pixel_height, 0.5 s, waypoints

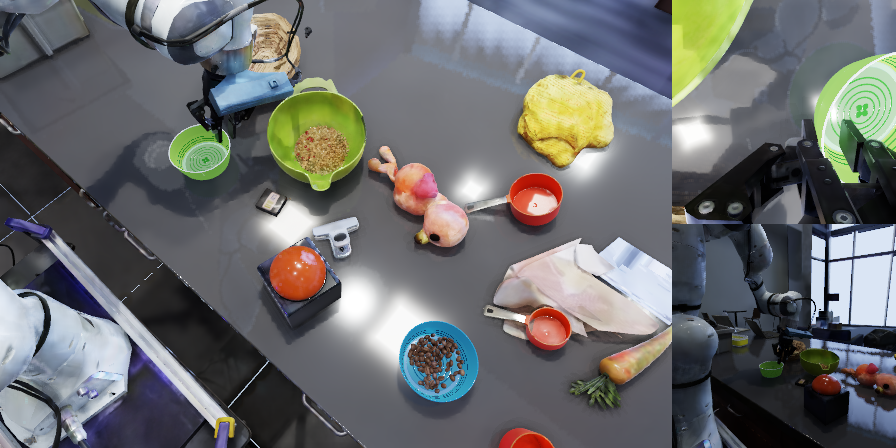R -223 672 539, -21 97 -13, -81 -25 -53, 25. Camera 723, -1 89 45, 100 1 0

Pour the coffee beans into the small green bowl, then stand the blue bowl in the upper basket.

R234112143504496503509
